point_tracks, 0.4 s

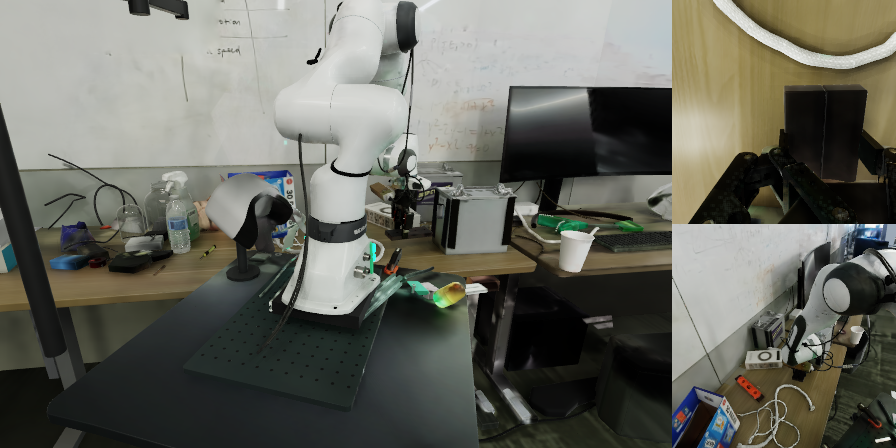R 229 33 1338, 1 94 34, -23 -33 91, 64. Camera 525, 0 -94 -33
0: (402.5, 200.7, 1.297)
1: (405.6, 237.7, 1.300)
2: (396.4, 229.2, 1.376)

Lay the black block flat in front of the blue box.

0: (379.6, 193.0, 1.280)
1: (379.9, 228.6, 1.298)
2: (376.5, 224.5, 1.339)
